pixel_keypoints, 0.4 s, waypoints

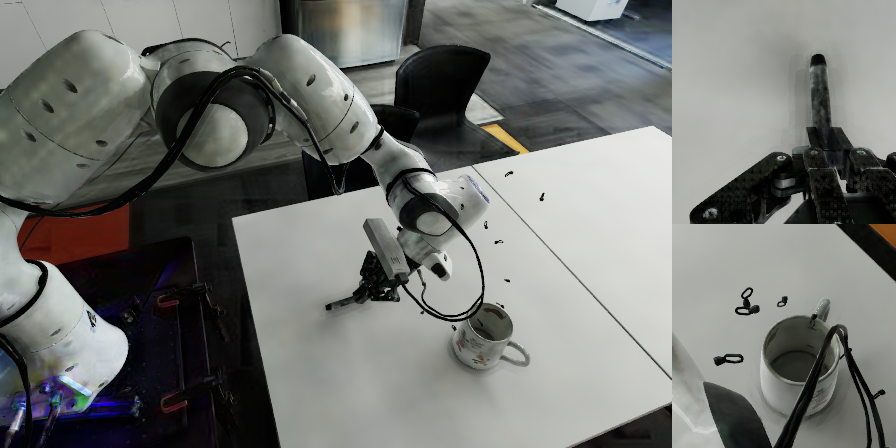R 54 159 868, -59 65 47, -30 -72 62, 15. Camera 763, 1 -70 -72

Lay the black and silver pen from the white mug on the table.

R563562510530618511527607502
